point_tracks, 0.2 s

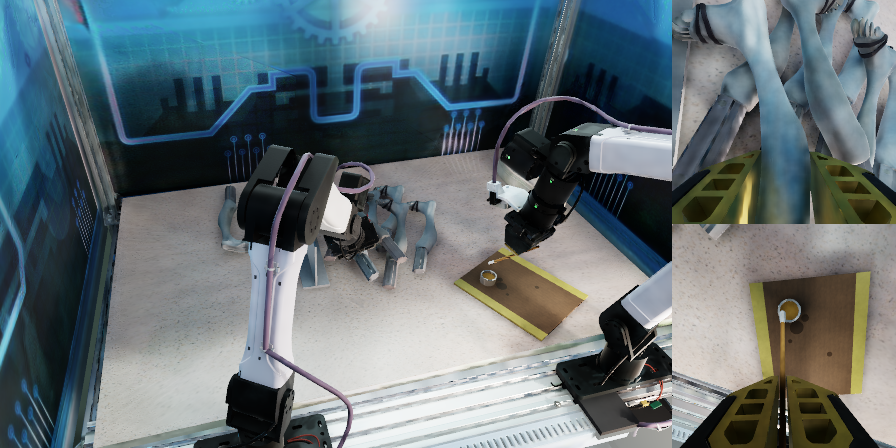R 342 47 973, -14 69 71, 79 -35 50, 3. L 45 42 1119, 18 20 96, 92 -37 -10, 31. Camera 751, 1 -80 -60
0: (545.4, 202.8, 0.888)
1: (514.4, 251.2, 0.968)
2: (521.9, 246.6, 0.979)
10: (347.8, 233.3, 1.004)
11: (367.8, 239.1, 1.117)
12: (346.0, 247.7, 1.122)

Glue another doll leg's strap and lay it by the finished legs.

0: (544.7, 205.0, 0.891)
1: (515.0, 252.5, 0.972)
2: (521.7, 248.5, 0.982)
10: (347.2, 232.7, 1.009)
11: (360.9, 238.6, 1.124)
12: (352.4, 242.1, 1.126)
